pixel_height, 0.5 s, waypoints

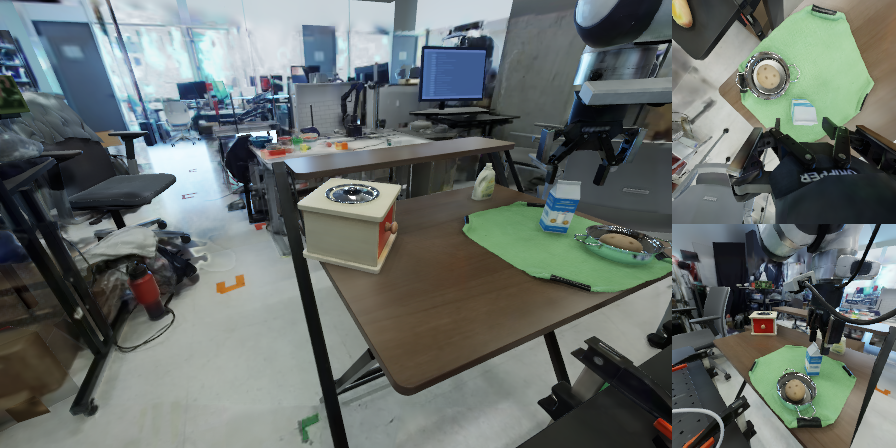R 455 182 504, 3 100 -2, -96 3 28, 76. Camera 288, -1 46 89, 100 3 0

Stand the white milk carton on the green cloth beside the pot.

R563198072502502503500
